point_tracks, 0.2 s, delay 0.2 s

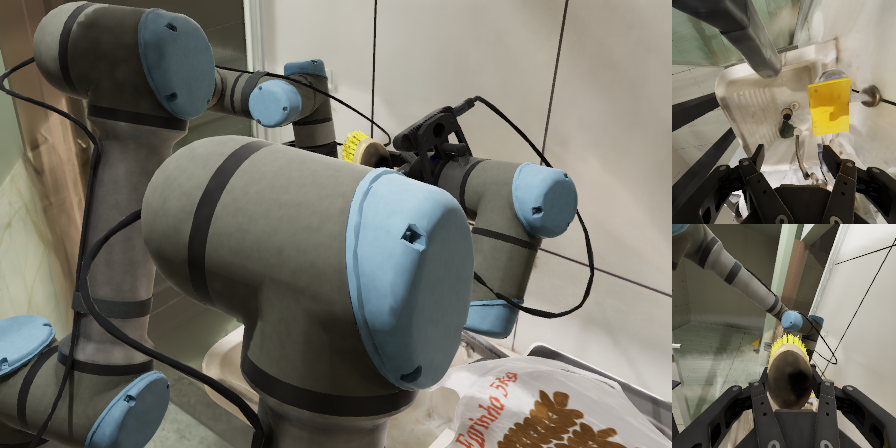R 50 -76 1017, -56 -19 81, 75 -52 40, 60. L -13 18 1382, 14 94 30, 79 -29 54, 84. Camera 1163, 0 -86 -51
0: (429.1, 181.8, 0.920)
1: (350.7, 183.7, 1.001)
2: (392.7, 155.4, 1.033)
10: (320.1, 172.4, 1.346)
11: (350.7, 225.5, 1.410)
12: (306.9, 241.6, 1.354)

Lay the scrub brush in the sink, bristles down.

0: (429.1, 182.0, 0.920)
1: (355.4, 180.6, 1.004)
2: (388.3, 158.5, 1.029)
10: (325.0, 165.5, 1.381)
11: (348.2, 206.7, 1.477)
12: (313.5, 230.7, 1.416)
